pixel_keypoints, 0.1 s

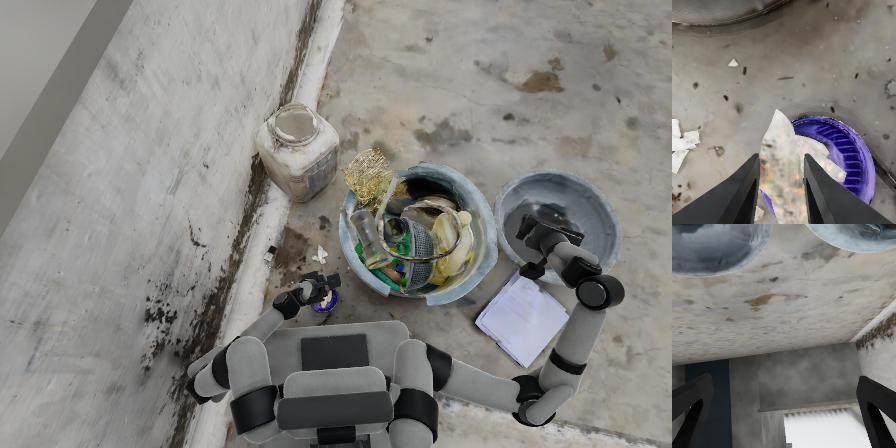R 516 2 941, 19 -47 86, -93 -36 1, 89. L -36 220 1315, 48 11 87, 23 94 -25, 28. Camera 1404, -1 -36 -93

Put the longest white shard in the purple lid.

R720539500726514500683488500 L472598502492604503490588500
